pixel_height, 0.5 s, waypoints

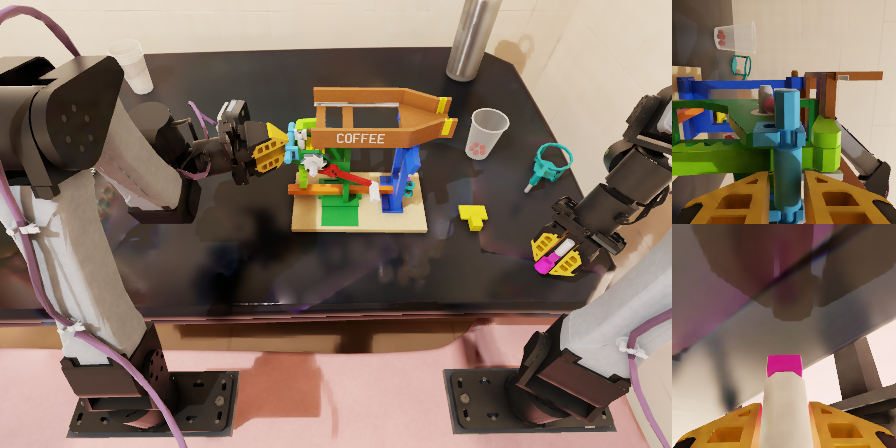R 333 493 273, -38 89 -27, 59 0 -81, 19. L -86 403 436, 97 -3 25, -2 -100 -1, 13. Camera 547, 0 82 57, 100 0 0

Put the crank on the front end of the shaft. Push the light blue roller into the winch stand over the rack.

R549261054500500500481 L286143144500498499487
